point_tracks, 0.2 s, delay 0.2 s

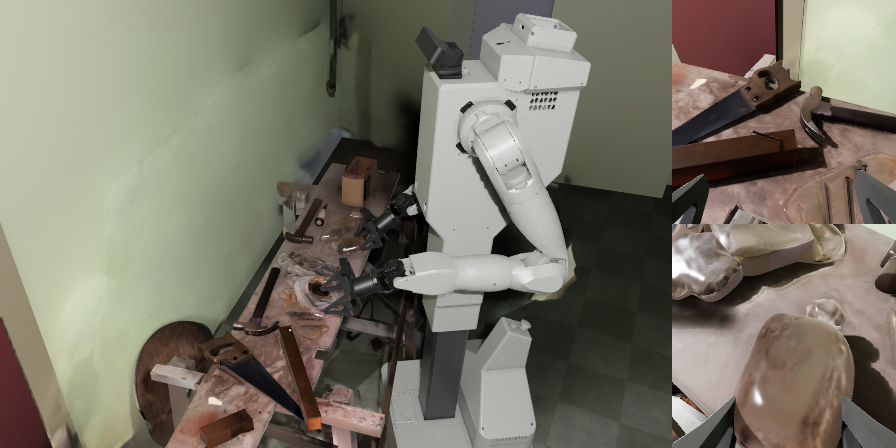R 81 67 2191, -76 63 14, -35 -58 74, 58. L -28 211 1763, -93 35 13, -9 -57 82, 89. Camera 1328, 0 -83 -56
0: (385.9, 221.3, 2.175)
1: (363.5, 249.9, 2.162)
2: (355.1, 236.4, 2.220)
10: (365.9, 284.9, 1.747)
11: (324.4, 286.6, 1.808)
12: (327.5, 312.4, 1.718)

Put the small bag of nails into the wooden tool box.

0: (373.5, 208.2, 2.175)
1: (358.9, 240.0, 2.177)
2: (351.4, 234.6, 2.198)
